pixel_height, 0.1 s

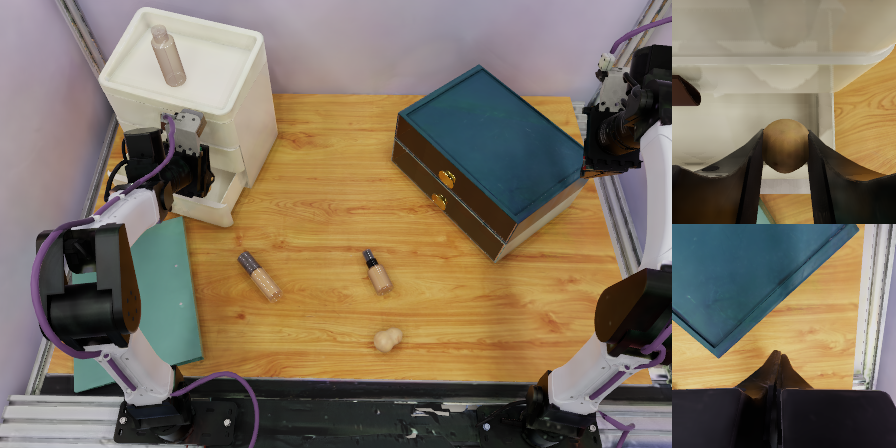R 408 693 511, 4 88 48, 100 0 -8, 0. L -268 849 616, 28 56 78, 95 -2 -32, 29. Camera 960, 0 86 51, 100 0 0

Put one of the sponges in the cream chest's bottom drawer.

R586169267500500500500 L206168102510499500494
